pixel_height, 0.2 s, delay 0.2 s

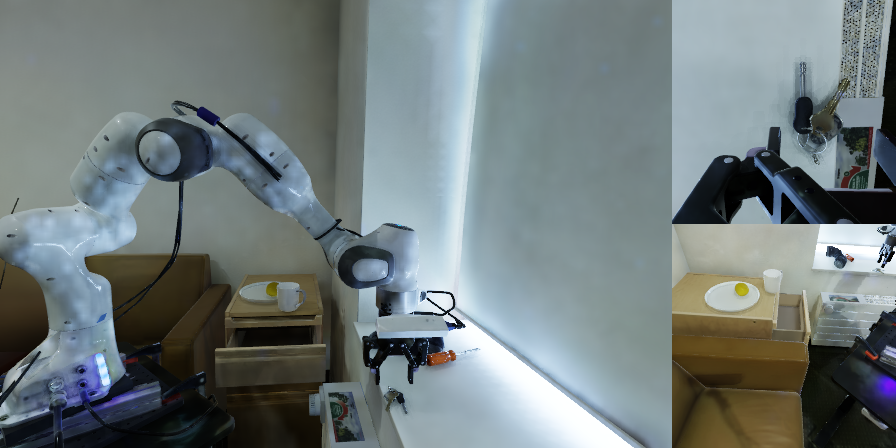R 128 433 686, -1 100 0, -100 -1 -6, 66. Camera 852, 0 12 99, 100 0 0

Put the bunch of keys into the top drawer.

R395387405500499499501
